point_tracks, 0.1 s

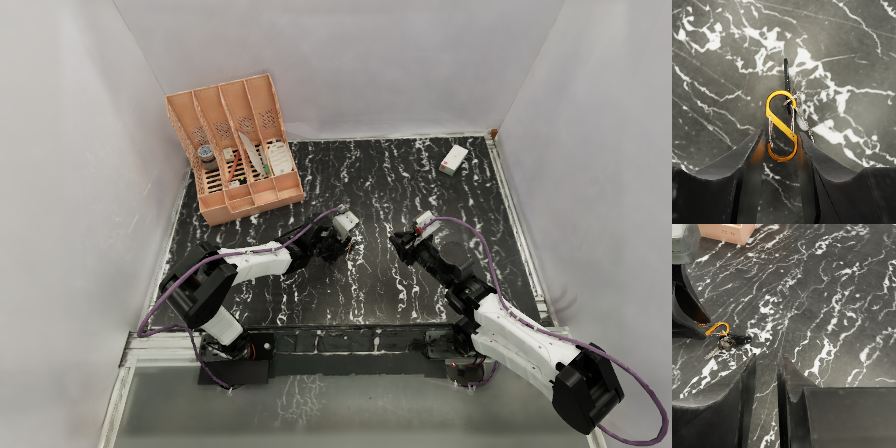R 158 32 890, -59 -61 53, 80 -53 28, 16. L 14 71 1005, 61 -10 79, 63 66 -41, 21. Camera 959, -3 -50 -86
0: (429.2, 266.3, 0.826)
1: (390.6, 239.6, 0.885)
2: (400.7, 232.3, 0.895)
10: (314.0, 254.8, 0.910)
11: (345.0, 252.6, 0.996)
12: (336.2, 243.2, 1.013)

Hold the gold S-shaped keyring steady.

0: (430.7, 269.6, 0.831)
1: (391.7, 245.7, 0.897)
2: (401.5, 238.2, 0.908)
10: (309.1, 261.5, 0.916)
11: (338.6, 256.0, 1.005)
12: (334.4, 251.3, 1.013)
